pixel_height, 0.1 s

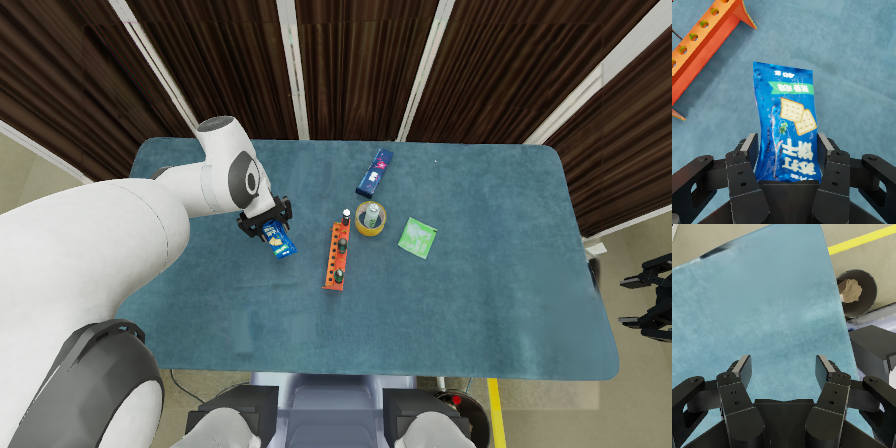R 510 538 52, 0 100 0, -34 0 -94, 58. L -164 754 255, 17 93 -32, -88 0 -48, 50. Camera 848, 0 94 34, 100 0 0

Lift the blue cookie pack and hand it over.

R628301310500499501499 L273229142498500500499
